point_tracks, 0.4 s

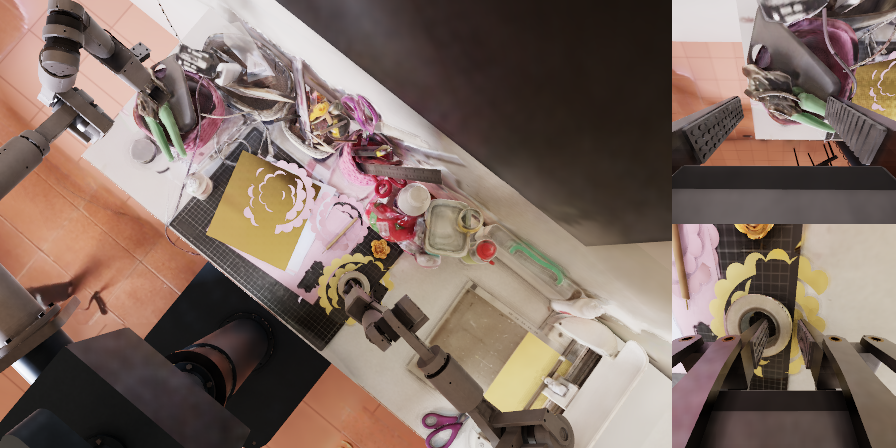R 62 161 1205, -3 -8 100, 80 59 7, 33. L -380 -272 1072, -1 8 100, 79 61 -4, 81. Camera 1247, 0 -7 -100
0: (368.2, 308.4, 1.085)
1: (354.2, 288.7, 1.203)
2: (372.9, 302.4, 1.207)
10: (122.7, 65.7, 0.953)
11: (165.4, 103.4, 1.070)
12: (126.6, 73.1, 1.074)

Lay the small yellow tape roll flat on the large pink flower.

0: (369.0, 309.3, 1.066)
1: (354.1, 288.7, 1.183)
2: (374.1, 303.3, 1.187)
10: (122.6, 65.8, 0.953)
11: (165.4, 103.5, 1.070)
12: (126.6, 73.2, 1.074)
